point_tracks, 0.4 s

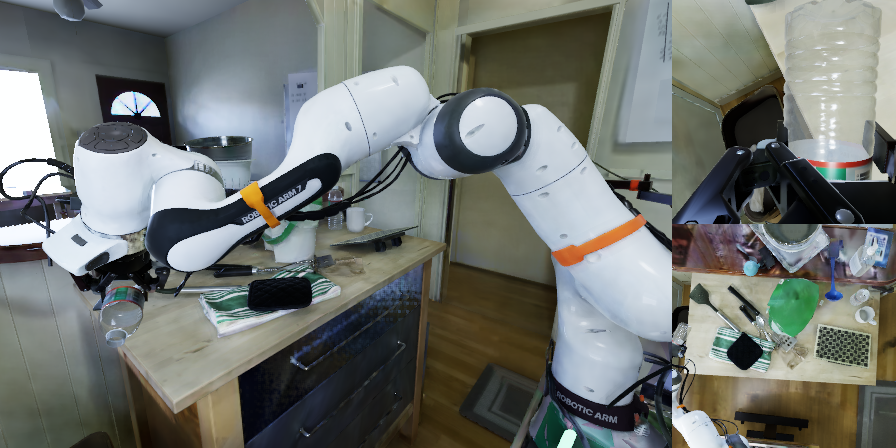R -388 133 600, -36 69 62, 89 6 45, 60. Camera 403, 0 -97 -26
0: (123.2, 254.7, 0.525)
1: (99.7, 296.6, 0.582)
2: (151.0, 295.0, 0.618)

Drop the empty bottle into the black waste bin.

0: (79.5, 285.3, 0.492)
1: (74.0, 318.4, 0.565)
2: (102.4, 314.6, 0.586)
